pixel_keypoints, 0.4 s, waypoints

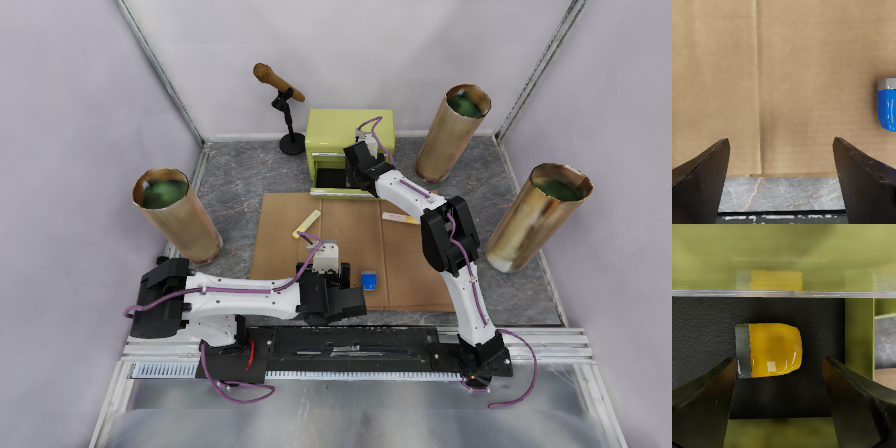R 93 -155 984, 8 -35 93, 100 1 -8, 66. L -28 153 788, 2 -31 95, 100 0 -2, 75. Camera 853, -3 -49 -87

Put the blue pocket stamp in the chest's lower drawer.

R529431409512416417543417419 L525624511541583507504583508
